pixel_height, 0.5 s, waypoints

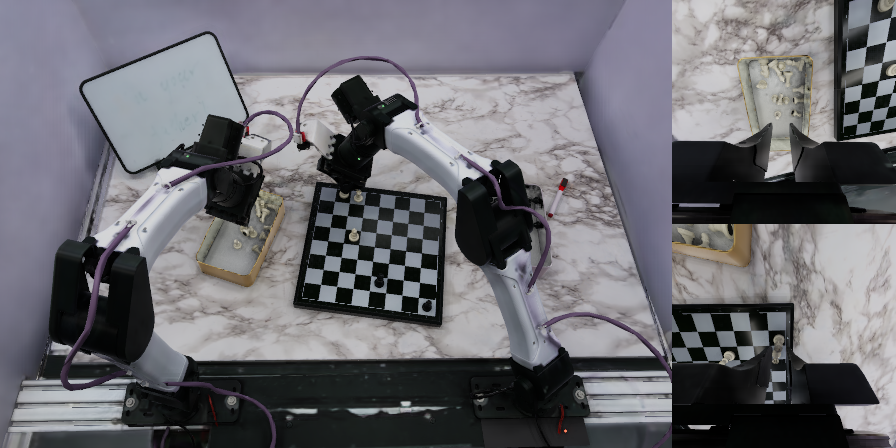R 22 887 588, -46 88 8, 14 -2 99, 24. L -178 854 487, 15 91 38, 94 -1 -35, 29. Camera 953, 1 88 48, 100 -1 0

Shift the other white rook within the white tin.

R361175111506526505499 L255196079484497507501
